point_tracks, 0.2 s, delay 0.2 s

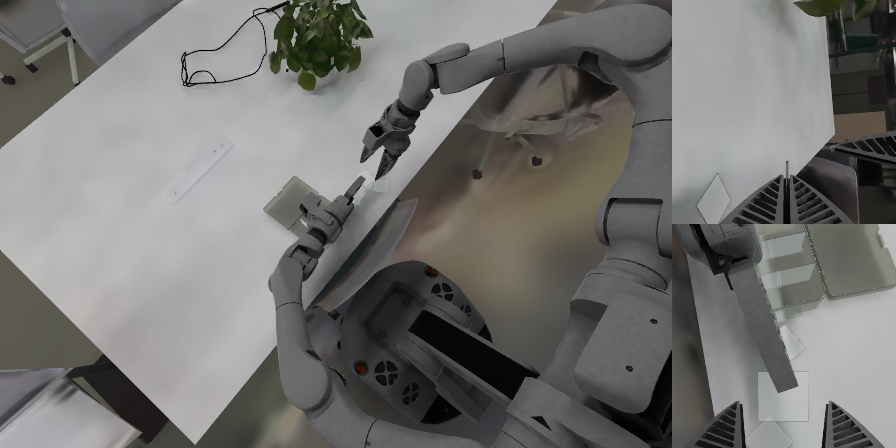R 104 -165 1023, -26 45 85, -60 -77 22, 60. L 76 -132 1059, 52 -68 52, 25 -46 -85, 1. Camera 1093, 0 -29 -96
0: (387.4, 141.2, 0.921)
1: (379.9, 177.9, 1.015)
2: (363.1, 157.9, 1.032)
10: (340.8, 206.5, 0.997)
11: (362.0, 178.7, 1.050)
12: (359.9, 182.5, 1.068)

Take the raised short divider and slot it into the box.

0: (388.3, 140.6, 0.918)
1: (381.1, 177.6, 1.012)
2: (364.1, 157.2, 1.030)
10: (340.8, 206.5, 0.997)
11: (362.0, 178.7, 1.050)
12: (359.9, 182.4, 1.068)
